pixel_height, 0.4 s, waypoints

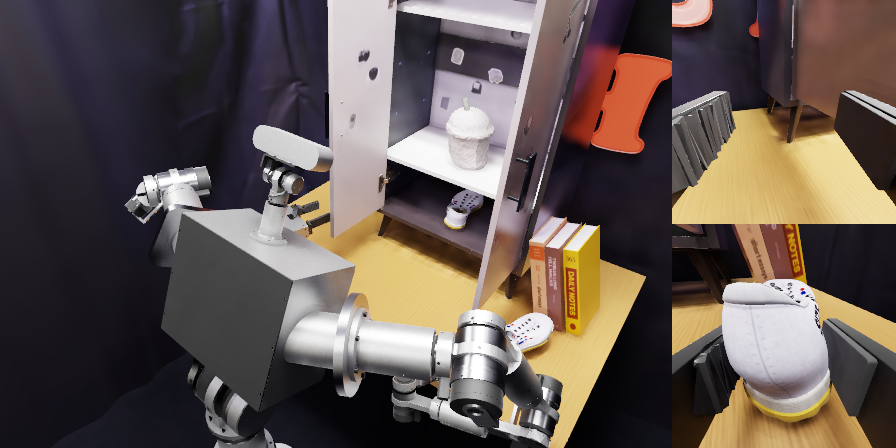R 399 977 867, 84 20 51, 52 0 -85, 51. L -48 867 1338, 87 -8 49, 49 0 -87, 72. Base. Camera 1033, 0 56 83, 100 0 0

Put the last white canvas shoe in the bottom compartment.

R449317090503476495460 L321212166500500500501 B500500500
